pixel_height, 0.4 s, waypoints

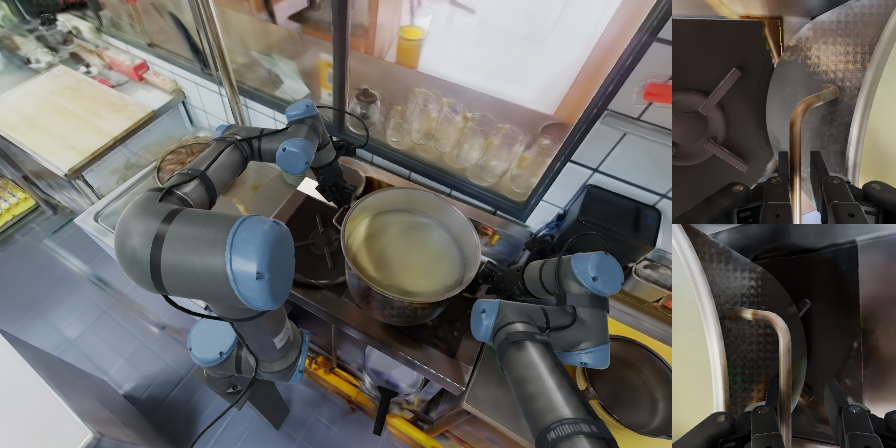R 369 821 409, -26 89 37, 76 42 -49, 32. L 26 805 640, 35 91 -22, 76 -42 -49, 16. Camera 1006, 0 81 59, 100 0 0

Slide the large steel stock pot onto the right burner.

R486287185500500500499 L347210201500500500498
